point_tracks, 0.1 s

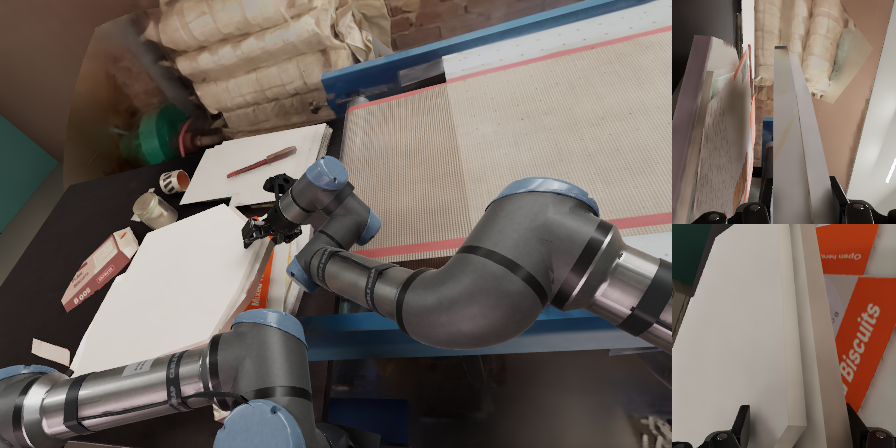R -194 52 993, -59 51 63, 76 10 64, 65. L -637 376 976, 43 -80 41, -43 -58 -69, 39. Camera 899, -35 -59 -73
0: (282.6, 220.2, 0.917)
1: (242.6, 243.7, 0.966)
2: (272.9, 246.0, 1.020)
10: (40.5, 426.9, 0.926)
11: (65.6, 373.3, 0.955)
12: (86.9, 381.0, 0.996)

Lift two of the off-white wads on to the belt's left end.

0: (281.5, 217.6, 0.911)
1: (247.4, 241.1, 0.969)
2: (263.6, 242.6, 0.999)
10: (32.9, 425.0, 0.912)
11: (66.4, 373.4, 0.955)
12: (73.7, 376.1, 0.969)
